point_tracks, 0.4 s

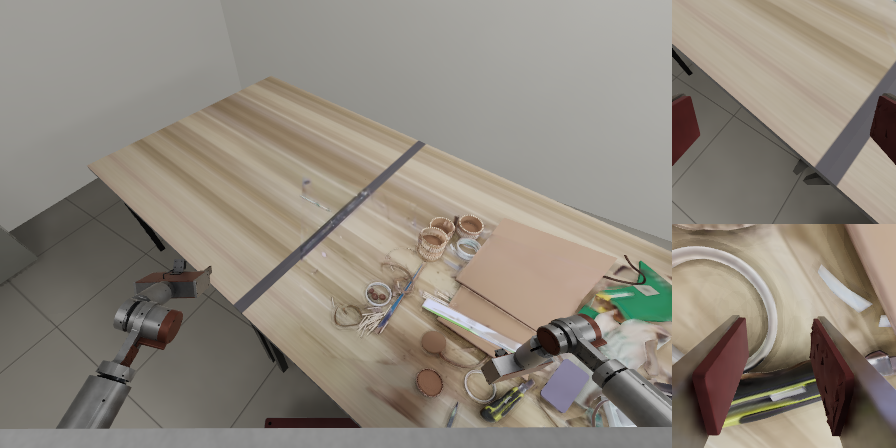R 470 440 921, 1 64 77, 97 -19 14, 30. L -416 137 932, 0 -15 99, 100 -2 0, 84. Base. Camera 1042, -1 -64 -77
0: (517.0, 364.4, 0.829)
1: (491.5, 379.1, 0.918)
2: (507.2, 374.7, 0.925)
10: (172.7, 284.9, 0.814)
11: (211.2, 270.6, 0.933)
12: (175.5, 271.4, 0.932)
base: (0.000, 0.000, 0.000)

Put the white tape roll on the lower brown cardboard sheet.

0: (513.3, 367.9, 0.843)
1: (488.4, 382.2, 0.932)
2: (504.1, 377.8, 0.939)
10: (172.6, 285.0, 0.814)
11: (211.0, 270.7, 0.932)
12: (175.3, 271.5, 0.932)
